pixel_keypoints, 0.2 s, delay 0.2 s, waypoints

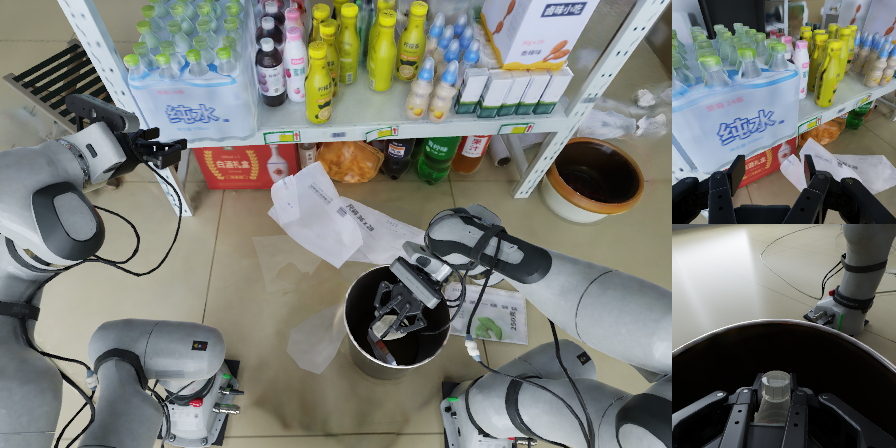R 101 240 922, -63 75 20, -65 -65 39, 30. L -332 -170 801, 39 -39 84, 89 39 -23, 66. Camera 1138, 2 -52 -85

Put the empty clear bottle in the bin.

R579600497559680486529632507 L285394501353385500317361501
